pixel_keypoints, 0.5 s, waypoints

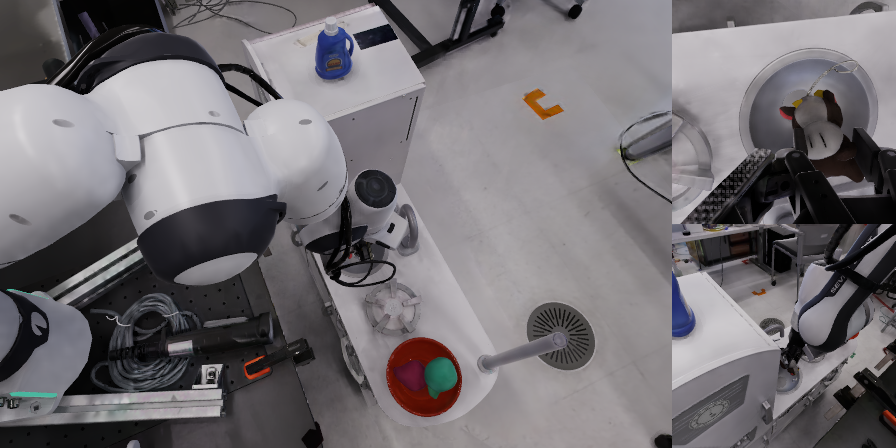R 39 37 1021, -7 28 96, -31 -92 25, 38. Camera 1046, 0 -42 -91

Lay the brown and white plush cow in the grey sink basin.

R524512578520539574519527565
